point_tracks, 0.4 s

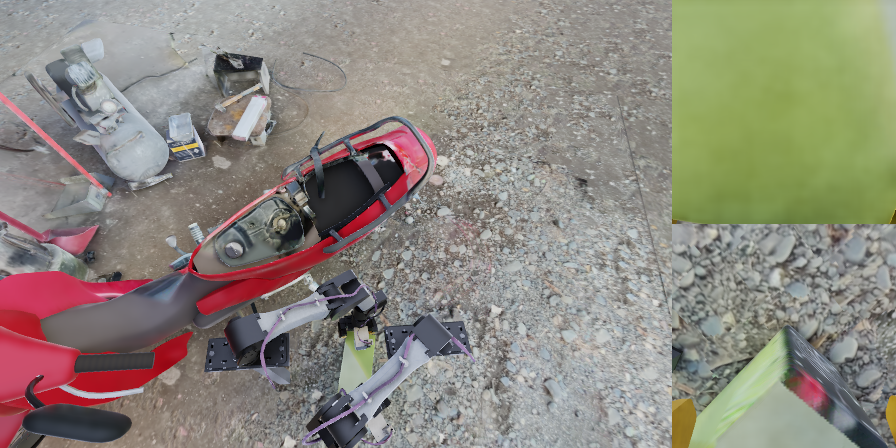R 108 630 1076, 13 65 75, -83 49 -28, 93. L 82 435 1278, -6 75 66, -98 7 -16, 93. Camera 1467, -3 -52 -85
0: (366.0, 404.1, 0.986)
1: (381.6, 401.6, 1.092)
2: (354.6, 423.7, 1.060)
10: (359.9, 316.8, 1.199)
11: (342.8, 335.6, 1.269)
12: (370.5, 332.0, 1.287)

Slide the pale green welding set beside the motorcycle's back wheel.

0: (366.0, 404.1, 0.986)
1: (381.5, 401.5, 1.092)
2: (354.5, 423.6, 1.061)
10: (366.4, 324.2, 1.183)
11: (350.1, 343.7, 1.253)
12: (378.7, 341.0, 1.263)
